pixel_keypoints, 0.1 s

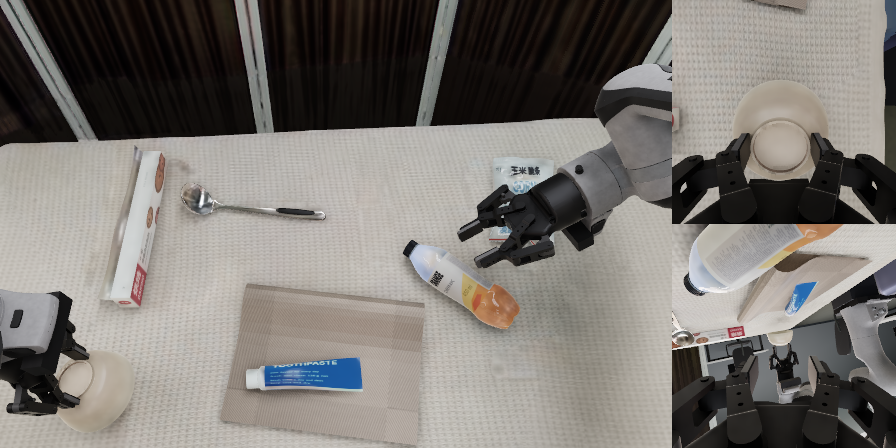R 209 31 820, -87 48 10, 30 68 -67, 46. L -362 210 759, 21 53 82, 5 83 -55, 54. Camera 878, 0 -51 -86

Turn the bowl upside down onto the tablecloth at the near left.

R721460520638492525661547536 L176702503221774515229709502
